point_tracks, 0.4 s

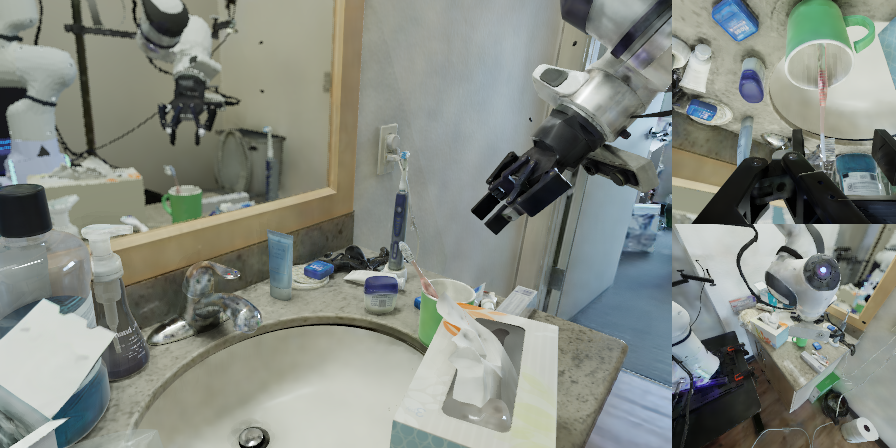R 207 -8 614, -65 73 23, 3 33 -94, 54. Camera 386, 4 -94 -33
0: (554.4, 151.1, 0.586)
1: (478.7, 210.0, 0.649)
2: (497.5, 227.4, 0.579)

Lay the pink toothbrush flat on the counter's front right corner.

0: (529.2, 182.8, 0.597)
1: (455.5, 236.7, 0.651)
2: (468.0, 252.9, 0.595)
